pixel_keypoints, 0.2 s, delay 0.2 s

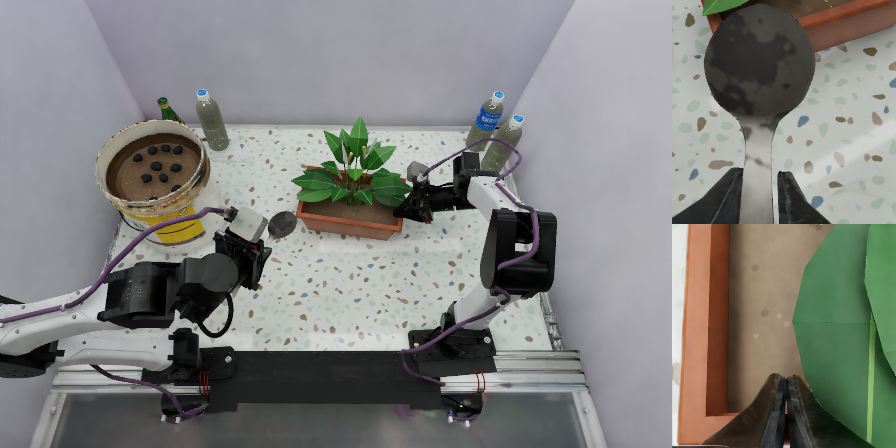R 150 -31 987, -92 7 39, 16 -84 52, 0. L -134 44 730, 44 -54 72, 88 43 -21, 12. Camera 951, 2 -51 -86

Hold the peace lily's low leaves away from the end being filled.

R612461510563472504564463504 L353559477400504491390498487
